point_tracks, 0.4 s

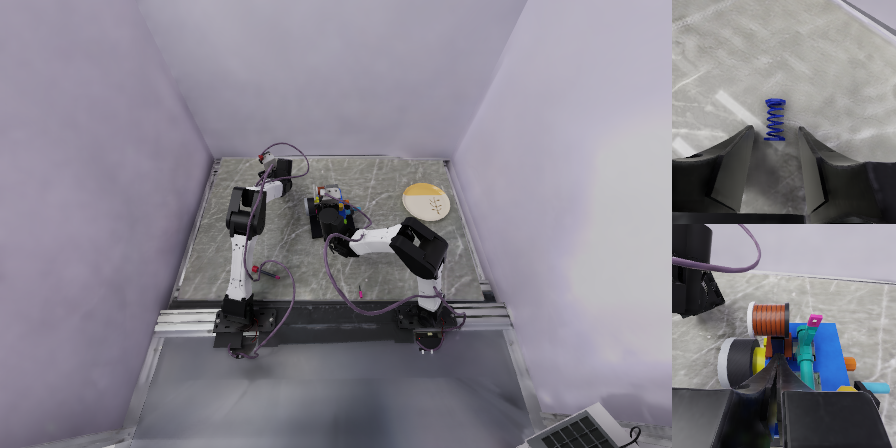R -42 -86 962, -16 -79 59, 99 -13 11, 0. L -293 -187 1184, -57 -32 76, 77 -55 34, 46. Camera 937, 2 -53 -85
0: (329.4, 226.8, 0.892)
1: (321.8, 201.0, 0.961)
2: (327.2, 200.3, 0.963)
10: (282.0, 188.5, 1.093)
11: (277.3, 179.0, 1.195)
12: (264.9, 186.3, 1.173)

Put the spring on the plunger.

0: (329.4, 226.8, 0.892)
1: (321.8, 200.9, 0.961)
2: (327.2, 200.3, 0.963)
10: (281.9, 189.1, 1.095)
11: (277.5, 179.7, 1.198)
12: (264.9, 186.9, 1.176)
